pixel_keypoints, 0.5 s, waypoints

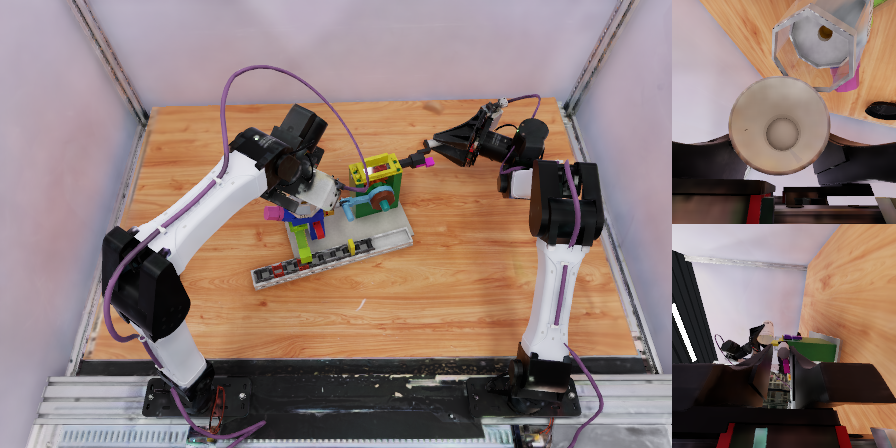R 225 -183 1038, -90 -38 23, 3 46 89, 25. L -130 -118 920, -9 -8 99, -43 90 3, 75. Camera 955, -4 -51 -86

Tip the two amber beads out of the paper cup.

R655404500604367503600384497 L401384510425442500437376507
